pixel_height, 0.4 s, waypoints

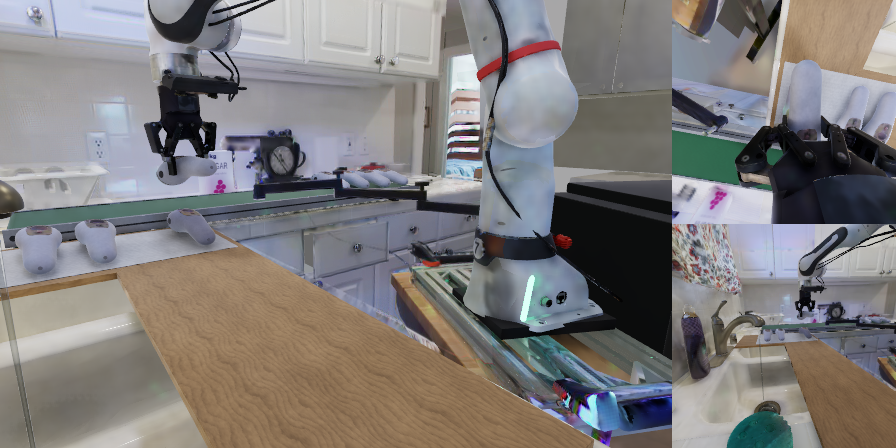R -307 75 824, 3 100 0, -68 2 -73, 58. Camera 237, 0 22 97, 100 0 0

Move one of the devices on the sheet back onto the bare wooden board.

R191195139507493495460
